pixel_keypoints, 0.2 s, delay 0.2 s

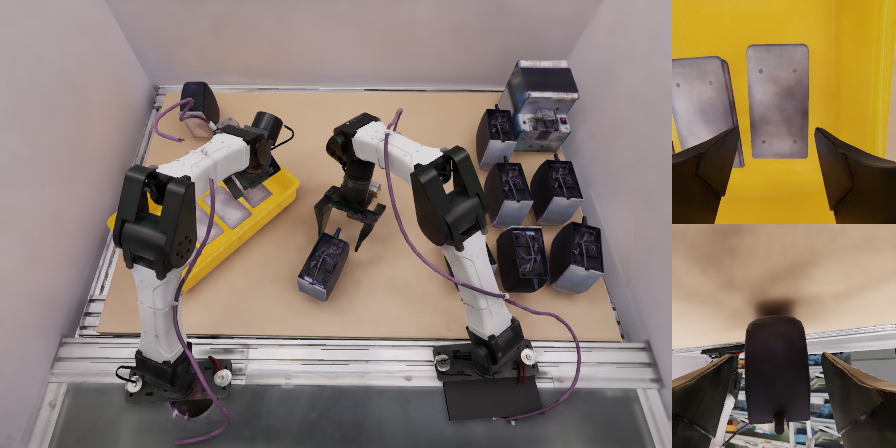R 9 31 869, -17 82 55, 91 34 -22, 82. L -210 -100 966, -38 2 92, 74 -58 32, 70. Camera 842, -1 -47 -88

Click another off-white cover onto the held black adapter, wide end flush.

R511459493481517492520541494 L425428515428424512401451515
